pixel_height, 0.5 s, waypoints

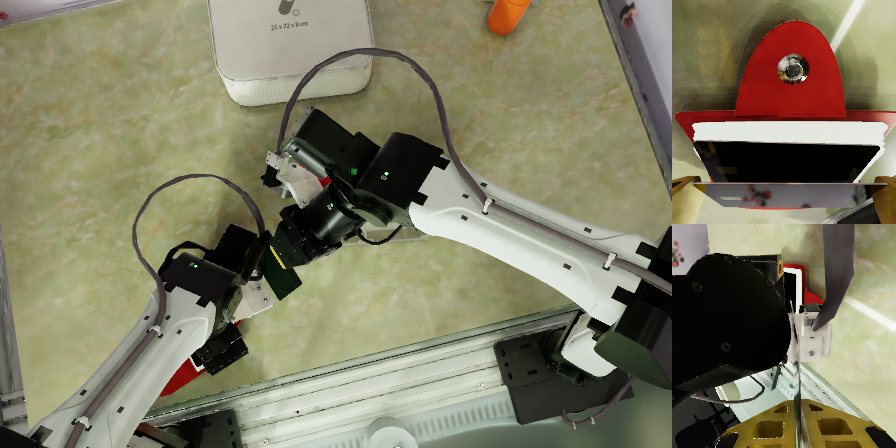R -67 638 64, -60 68 -42, 57 74 37, 1. L -201 769 -31, -27 94 -20, 54 -2 -84, 84. Camera 808, 0 99 17, 100 0 0

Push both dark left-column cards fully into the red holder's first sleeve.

R291254168501500498499 L208326037501503501494
